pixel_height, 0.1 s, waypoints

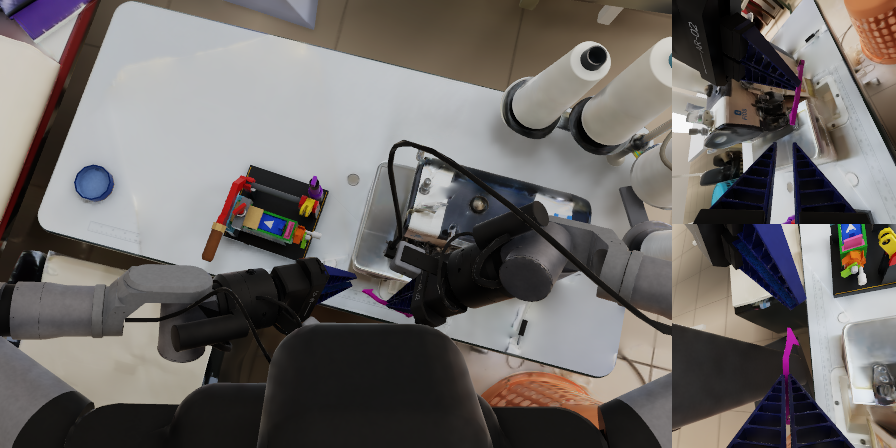R 91 964 45, -67 72 -16, 24 42 87, 6. L 22 949 79, 83 53 15, -35 72 -59, 18. Camera 1159, 0 98 18, 100 0 0

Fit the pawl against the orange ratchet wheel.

R392303195500500500494 L353294213512517496502
